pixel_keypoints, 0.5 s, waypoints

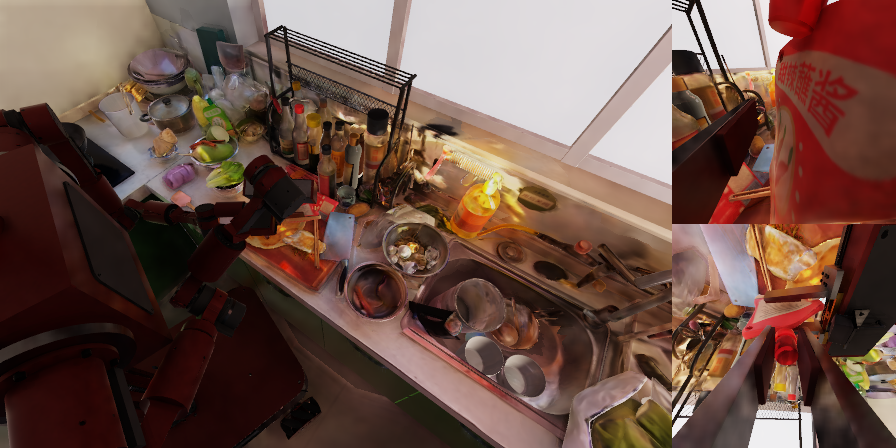R -122 -67 829, 5 10 99, -100 -5 6, 17. L -106 -50 905, 100 -3 -5, 1 90 -43, 42. Camera 910, 0 -56 -83

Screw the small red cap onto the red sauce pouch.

R448447501459462502453464499 L410473497447500486451449507
